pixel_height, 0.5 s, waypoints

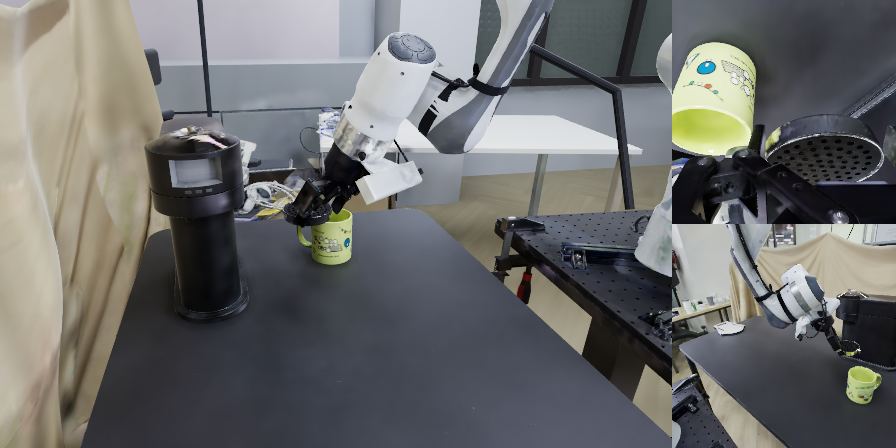R -33 323 784, -40 86 32, -65 -2 -76, 82. Camera 460, 0 39 92, 100 0 0

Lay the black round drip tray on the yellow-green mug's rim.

R333204137499499499461
